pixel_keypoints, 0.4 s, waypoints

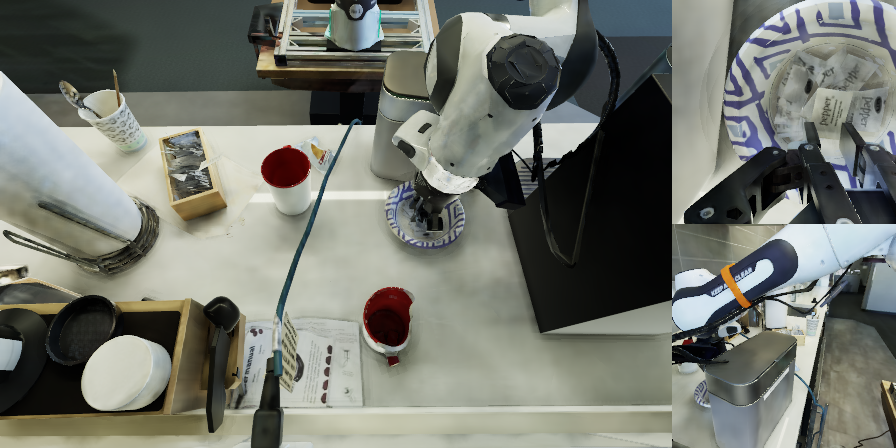R 156 -24 600, -3 34 94, 1 94 -34, 24. Camera 557, 0 -46 -89

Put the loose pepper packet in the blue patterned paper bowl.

R603445500583476497584497504
